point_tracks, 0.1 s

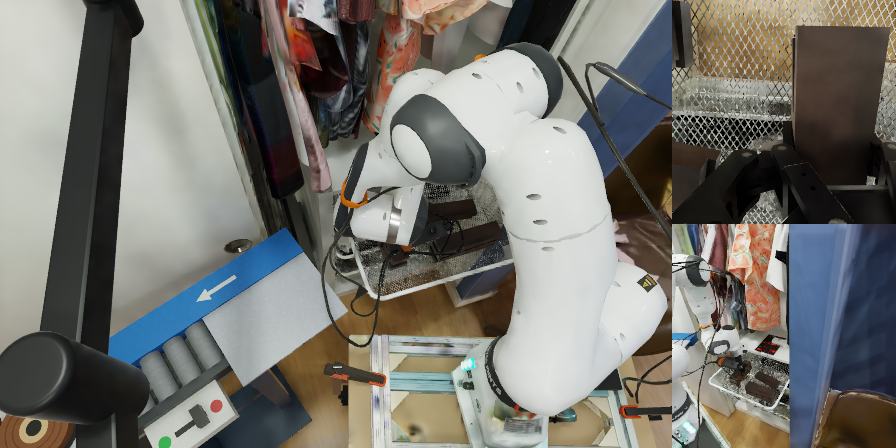R 141 40 1186, 0 46 89, -94 31 -16, 46. Camera 968, 0 -45 -89
0: (394.7, 218.1, 1.079)
1: (400.8, 235.3, 1.191)
2: (377.8, 243.3, 1.180)

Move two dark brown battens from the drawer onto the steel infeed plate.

0: (394.8, 217.4, 1.076)
1: (394.0, 237.2, 1.184)
2: (385.0, 240.4, 1.180)
